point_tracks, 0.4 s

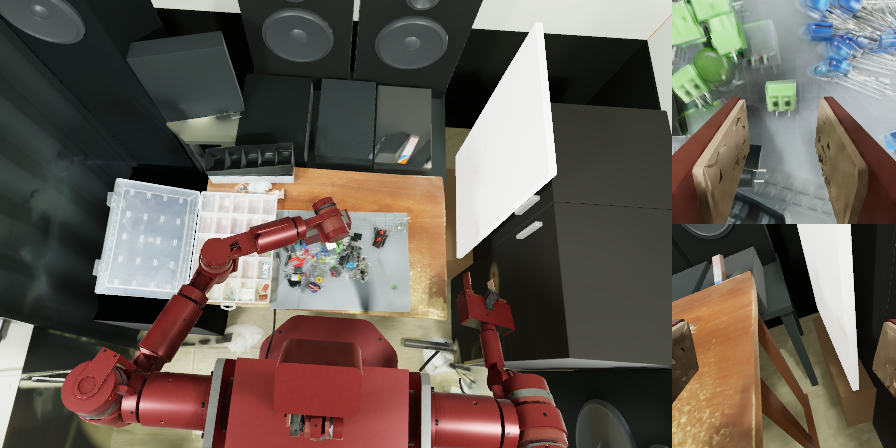R 402 161 1221, 6 -76 65, 92 28 25, 74. L -30 44 1342, 0 32 95, -93 34 -11, 27. Camera 1311, 1 -32 -95
0: (486.2, 319.7, 1.144)
1: (464.8, 277.0, 1.209)
2: (492.9, 285.4, 1.233)
10: (325.5, 226.2, 1.228)
11: (319.2, 240.9, 1.339)
12: (333.4, 235.7, 1.345)

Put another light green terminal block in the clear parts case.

0: (486.2, 319.7, 1.143)
1: (464.8, 277.0, 1.209)
2: (492.9, 285.4, 1.233)
10: (325.5, 226.9, 1.234)
11: (323.4, 240.1, 1.347)
12: (329.4, 237.9, 1.349)
